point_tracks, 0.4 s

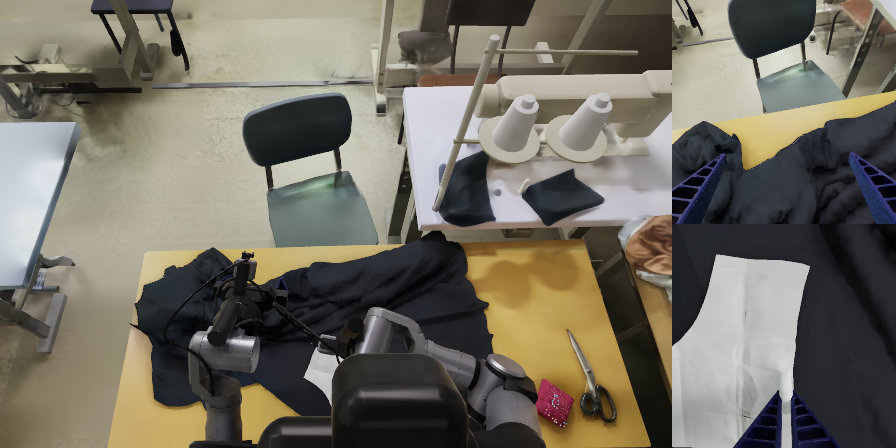R 42 359 1246, -22 42 88, 22 -86 46, 9. L -184 127 1142, 10 -44 89, 99 13 -5, 103. Camera 1317, 0 -48 -88
0: (364.3, 352.3, 1.141)
1: (350.9, 366.3, 1.239)
2: (353.1, 355.2, 1.253)
10: (245.8, 306.3, 1.035)
11: (284.6, 280.2, 1.139)
12: (234.3, 273.2, 1.145)

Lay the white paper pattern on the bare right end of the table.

0: (398.0, 329.7, 1.097)
1: (384.1, 339.1, 1.205)
2: (386.3, 331.6, 1.212)
